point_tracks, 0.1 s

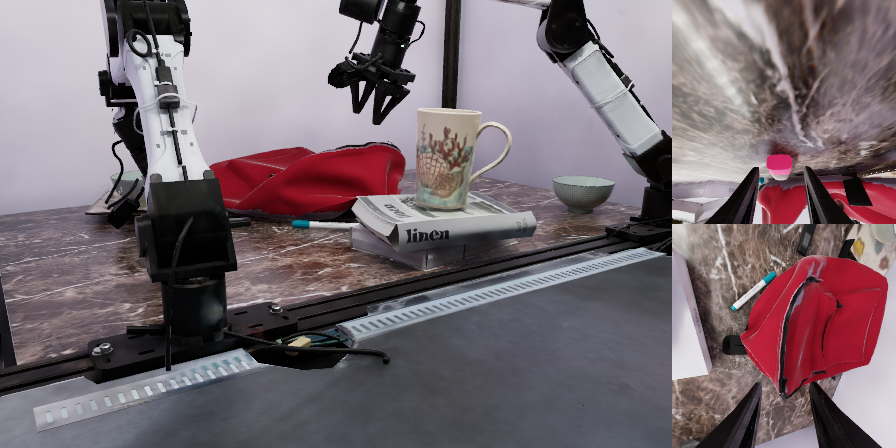R 57 -199 1060, -29 86 41, -64 -50 59, 50. L -253 -13 1021, 39 83 40, -39 -25 89, 46. Camera 269, -1 -97 -25
0: (390.4, 45.4, 1.010)
1: (381.6, 119.8, 1.039)
2: (355.4, 104.7, 1.080)
10: (151.6, 155.1, 0.973)
11: (184.8, 212.1, 1.050)
12: (191.2, 221.2, 0.991)

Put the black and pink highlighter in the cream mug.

0: (390.4, 45.5, 1.010)
1: (381.7, 119.9, 1.039)
2: (355.3, 104.7, 1.081)
10: (156.9, 159.6, 0.976)
11: (189.4, 216.2, 1.053)
12: (195.5, 225.8, 0.994)
